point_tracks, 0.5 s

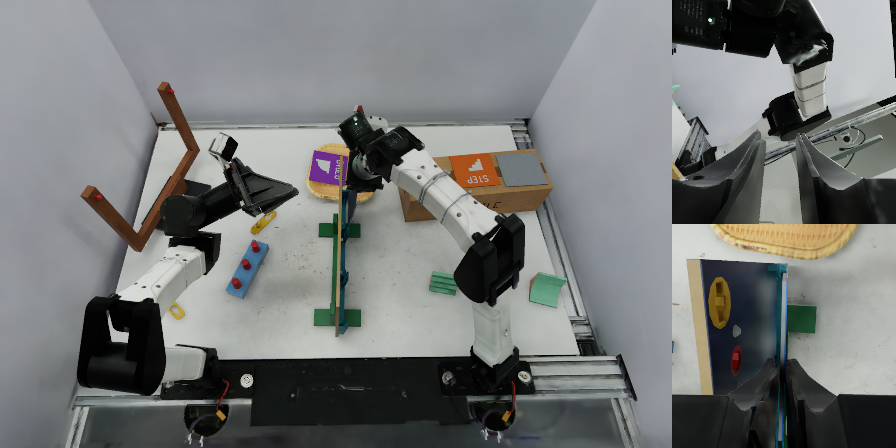R 48 -87 938, -12 -2 99, 99 11 12, 3. L -89 -66 748, 89 -44 -8, -17 -18 -97, 23. Camera 959, -2 -51 -86
0: (366.6, 181.8, 0.819)
1: (351.8, 185.4, 0.937)
2: (361.5, 186.6, 0.940)
10: (230.0, 217.1, 0.757)
11: (283.8, 184.9, 0.727)
12: (290.5, 191.2, 0.769)

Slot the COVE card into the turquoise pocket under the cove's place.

0: (366.2, 182.1, 0.817)
1: (351.3, 185.5, 0.935)
2: (359.9, 186.5, 0.938)
10: (230.0, 217.1, 0.757)
11: (283.7, 184.9, 0.727)
12: (290.6, 191.3, 0.769)
